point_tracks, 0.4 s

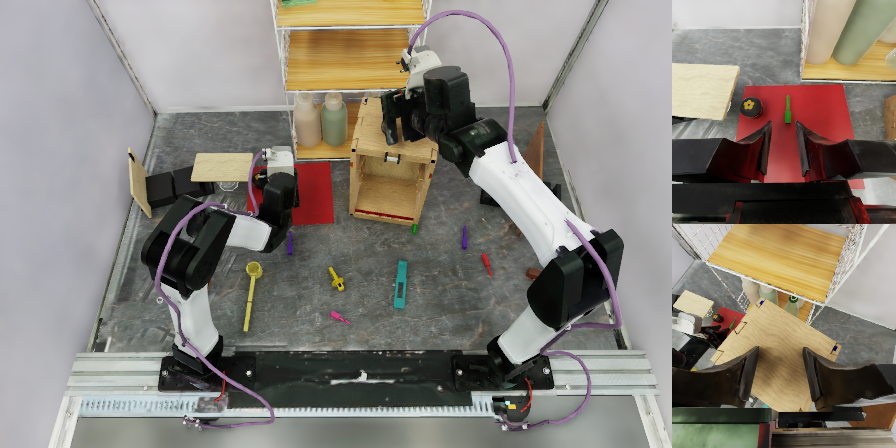R 130 -211 887, -34 -48 81, 92 -35 18, 70. L -136 -96 1101, -9 -63 77, 100 -6 7, 35. Camera 955, -3 -50 -87
0: (431.7, 138.2, 0.790)
1: (380.8, 125.7, 0.879)
2: (420.7, 111.7, 0.894)
10: (280.9, 215.1, 1.008)
11: (292.4, 184.7, 1.102)
12: (270.1, 185.9, 1.099)

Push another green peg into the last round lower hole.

0: (431.5, 140.8, 0.795)
1: (380.7, 131.0, 0.887)
2: (420.2, 116.8, 0.903)
10: (281.3, 210.3, 1.007)
11: (294.6, 179.1, 1.098)
12: (272.1, 180.5, 1.097)
